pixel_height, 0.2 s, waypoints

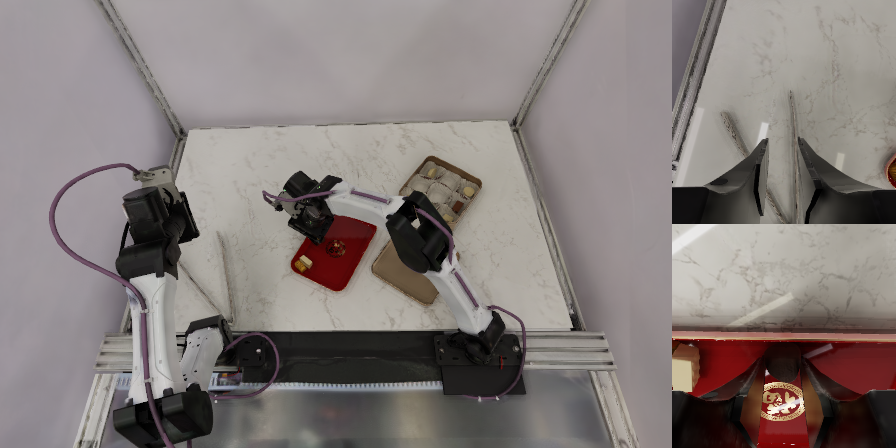R -90 923 500, -30 94 15, 44 0 90, 29. L -369 711 428, -20 58 79, 97 0 25, 23. Camera 945, -3 86 50, 100 4 0

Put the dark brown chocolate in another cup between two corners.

R316232045501501502489 L185222234500500500501
